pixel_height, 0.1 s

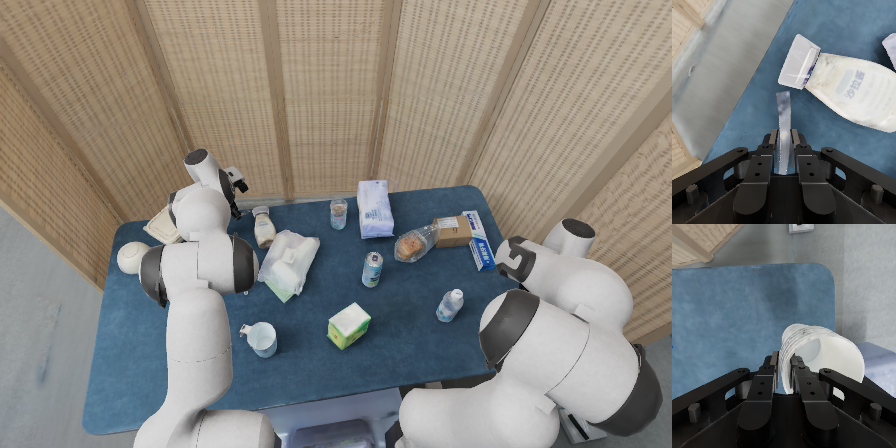R 547 1023 444, 1 99 -11, 6 -11 -99, 10. L -339 1109 809, 13 99 11, 63 0 -78, 12. Camera 1185, 1 82 57, 100 -1 0

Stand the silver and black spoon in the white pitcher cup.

R523304159500500500499 L236215086499500498488
